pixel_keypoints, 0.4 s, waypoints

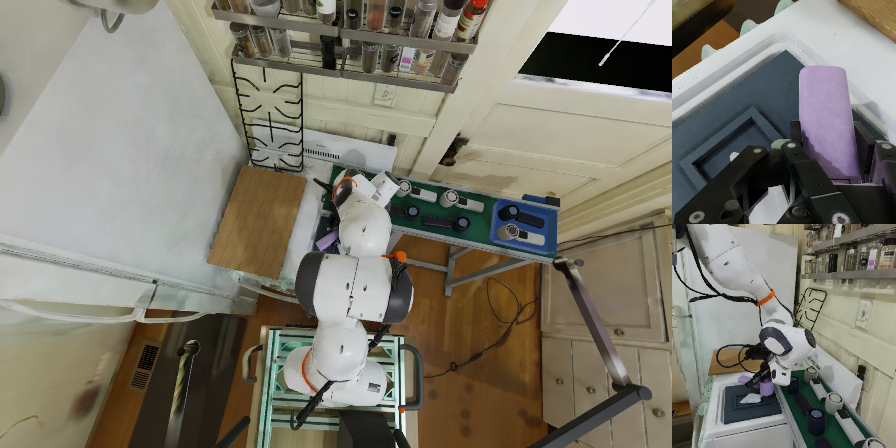R -20 56 1117, -57 58 57, -56 -79 24, 39. Camera 1152, -1 -31 -95

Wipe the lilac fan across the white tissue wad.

R494492414487521453484515445
